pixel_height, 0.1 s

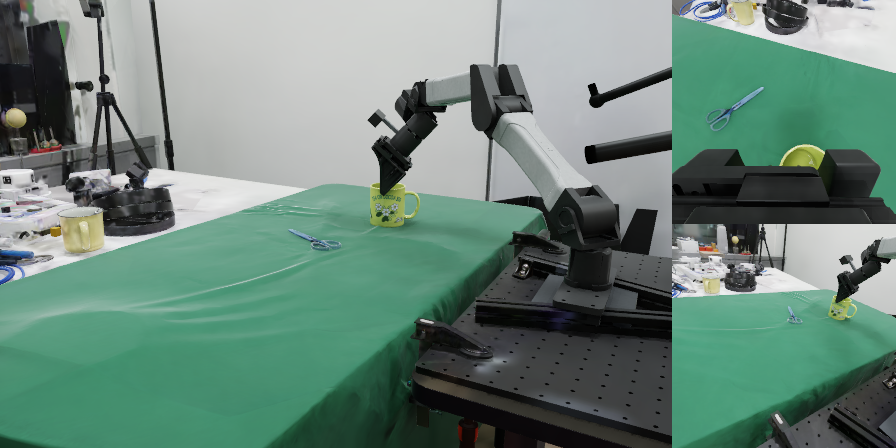R 117 289 1369, -66 74 12, 16 -1 99, 38. Camera 383, 0 26 96, 100 0 0

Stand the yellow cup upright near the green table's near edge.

R384196076498502498501
